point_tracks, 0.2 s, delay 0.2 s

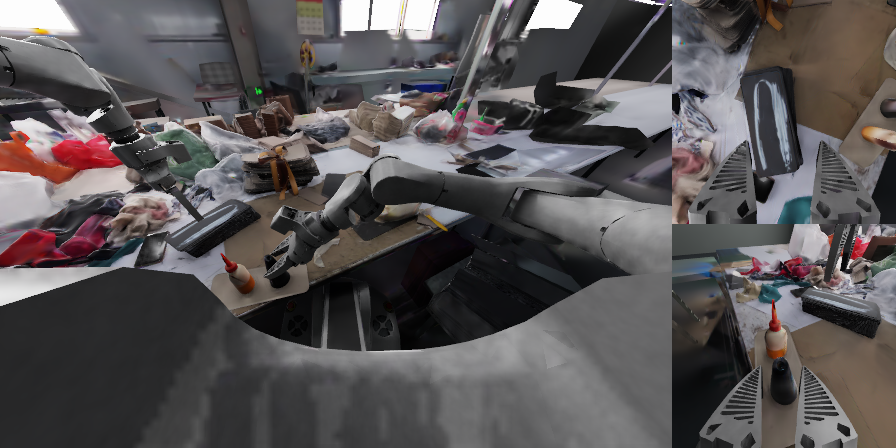R -186 117 548, -70 51 50, 2 -69 72, 67. L -488 -49 635, 7 66 75, 74 47 -48, 119. Base. Head 0 44. Camera 561, 0 -72 -69
0: (296.8, 245.4, 0.487)
1: (268.2, 277.3, 0.516)
2: (276.0, 252.1, 0.579)
10: (165.1, 179.7, 0.546)
11: (199.6, 218.8, 0.602)
12: (184.3, 201.0, 0.669)
base: (0.000, 0.000, 0.000)
head: (0.000, 0.769)

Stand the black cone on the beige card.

0: (308.5, 233.1, 0.454)
1: (277.1, 268.2, 0.483)
2: (284.5, 242.1, 0.546)
10: (165.1, 179.7, 0.546)
11: (199.7, 218.9, 0.601)
12: (184.3, 201.0, 0.669)
head: (0.000, 0.766)
